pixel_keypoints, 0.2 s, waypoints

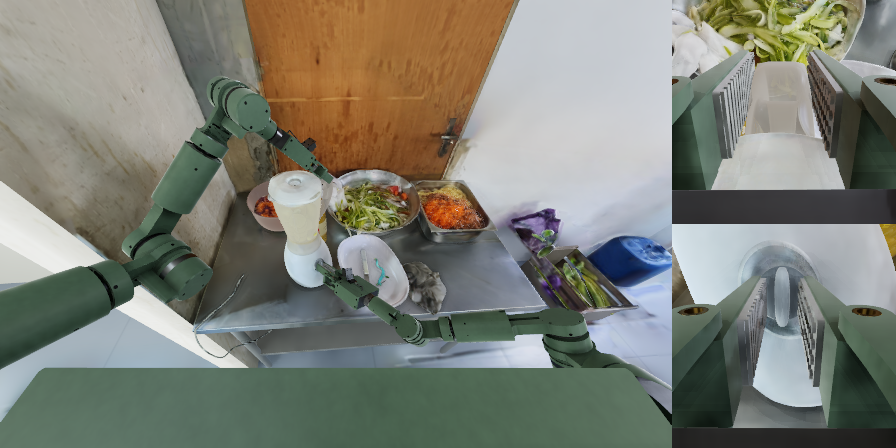R -45 152 800, -64 -28 72, 76 -7 65, 17. L -35 -146 693, 46 23 86, 66 56 -51, 29. Base. Head 0 48. Camera 804, 0 -68 -74

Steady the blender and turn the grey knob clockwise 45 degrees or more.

R510589500484564504490565497 L465400499493433502485424496 E500499
